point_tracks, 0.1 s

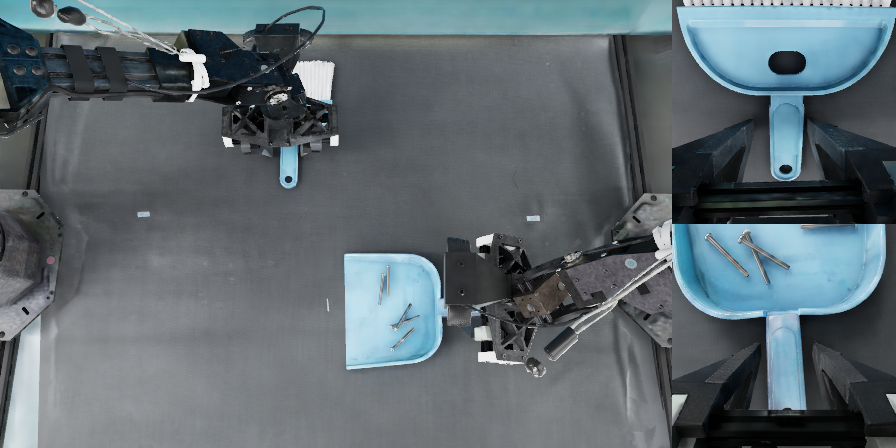R 167 107 793, -42 25 87, 5 -95 30, 38. L -72 -109 870, 1 25 97, 100 -1 0, 39. Camera 815, -1 -28 -96
0: (526.3, 292.2, 0.688)
1: (463.2, 327.8, 0.784)
2: (462.8, 284.1, 0.801)
10: (277.8, 113.4, 0.754)
11: (306.6, 148.4, 0.870)
12: (265.4, 148.9, 0.870)

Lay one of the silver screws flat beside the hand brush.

0: (532.3, 287.7, 0.661)
1: (467.3, 325.6, 0.758)
2: (466.4, 280.2, 0.775)
10: (275.6, 107.5, 0.738)
11: (305.5, 143.7, 0.854)
12: (263.5, 144.4, 0.855)
